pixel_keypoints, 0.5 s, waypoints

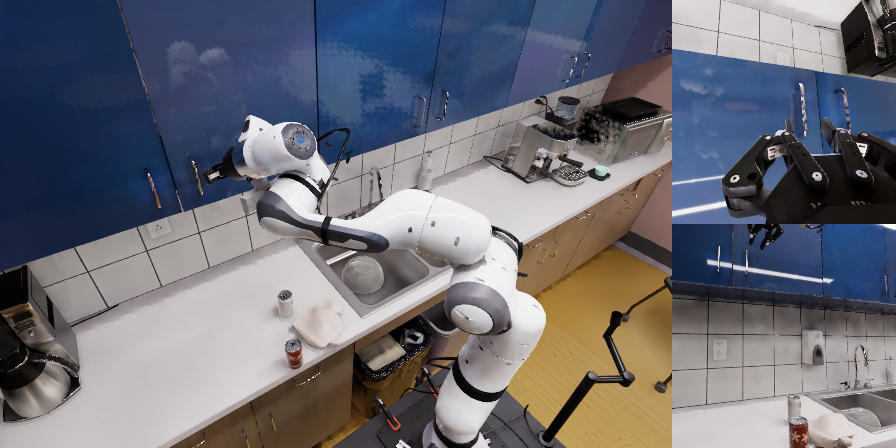R -296 -125 941, -68 7 73, -62 49 -62, 43. Camera 1200, 0 -78 -62

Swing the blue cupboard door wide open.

R383422567370427556352441562
